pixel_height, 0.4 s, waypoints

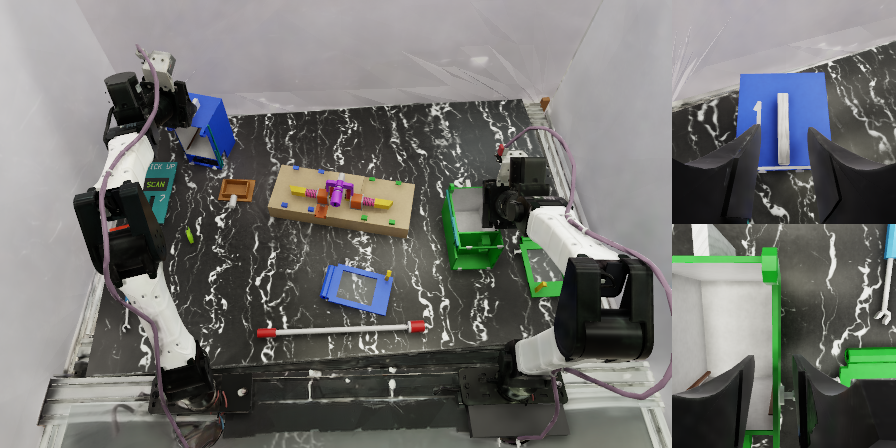R 327 878 537, -1 78 62, 100 0 1, 32. L -368 760 777, 25 34 91, 97 0 -26, 36. Camera 967, -2 86 51, 100 3 0

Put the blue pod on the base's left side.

R498206129499500500501 L185105207500500500499
